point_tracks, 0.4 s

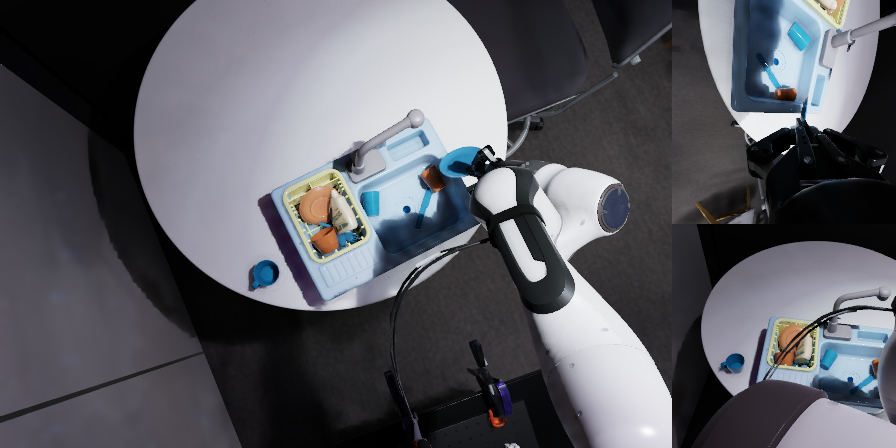R 277 -108 998, -32 -25 91, -49 -78 -39, 4. Camera 1145, 0 -17 -99
0: (511.5, 180.5, 0.888)
1: (475.6, 175.4, 1.003)
2: (470.9, 165.5, 0.993)

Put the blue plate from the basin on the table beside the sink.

0: (539.1, 166.5, 0.932)
1: (495.9, 157.5, 1.038)
2: (492.6, 150.3, 1.028)
